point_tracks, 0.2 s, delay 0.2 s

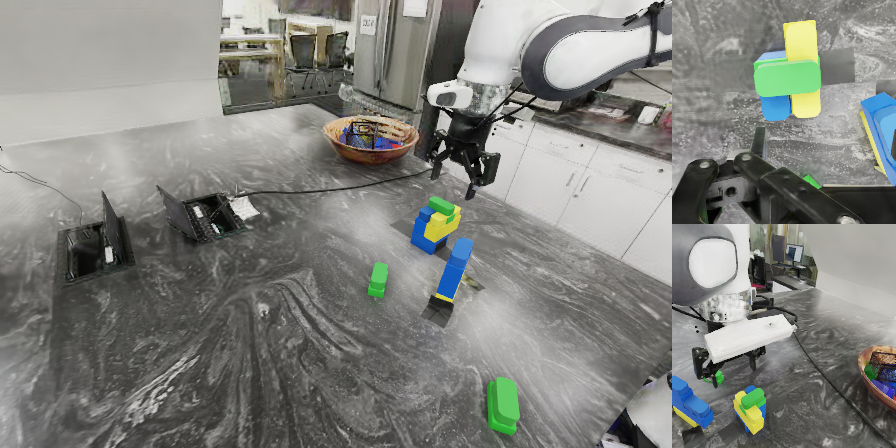R 242 -74 681, -5 80 60, 55 52 -65, 88. Camera 497, 4 -81 -58
0: (467.6, 134.0, 0.609)
1: (431.7, 178.0, 0.716)
2: (472.1, 201.3, 0.645)

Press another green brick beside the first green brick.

0: (485.6, 155.5, 0.549)
1: (448.0, 200.5, 0.658)
2: (487.0, 230.2, 0.578)
